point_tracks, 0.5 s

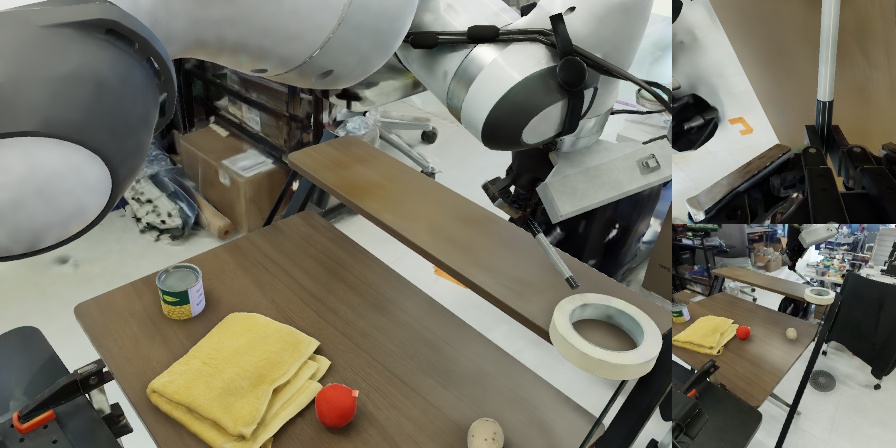R 234 -13 769, 7 55 83, -93 34 -14, 12. Camera 638, 0 -83 -56
0: (547.0, 150.7, 0.669)
1: (538.1, 209.3, 0.771)
2: (515.0, 218.2, 0.767)

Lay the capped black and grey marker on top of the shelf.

0: (474.3, 135.2, 0.737)
1: (477.1, 202.3, 0.827)
2: (464.6, 208.6, 0.823)
